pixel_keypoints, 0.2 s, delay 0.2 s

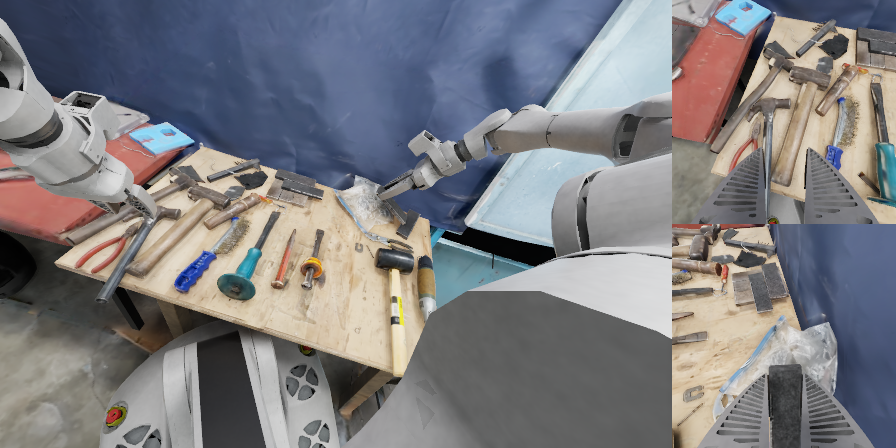R 157 -101 849, -65 33 68, 41 -60 69, 41. L -387 -27 517, -23 34 91, 97 13 19, 55. Base. Head -27 47. Camera 577, 23 -69 -68

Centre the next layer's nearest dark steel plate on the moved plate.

R589432512556460528557456495 L262433500322483501275475499 B500500500 E500499
